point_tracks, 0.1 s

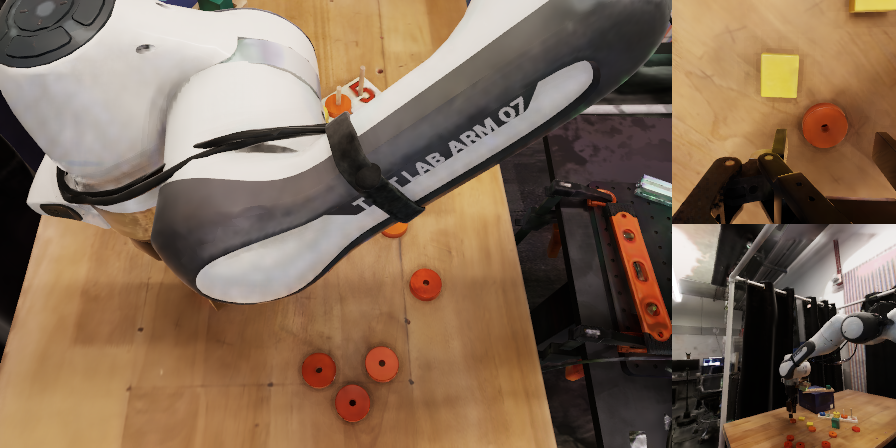R -146 52 546, 0 45 89, 63 69 -35, 60. Camera 552, 0 -45 -89
0: (171.7, 222.1, 0.439)
1: (185.0, 245.6, 0.560)
2: (224.0, 298.1, 0.532)

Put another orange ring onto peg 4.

0: (173.5, 223.8, 0.442)
1: (186.2, 247.1, 0.563)
2: (225.2, 299.2, 0.536)
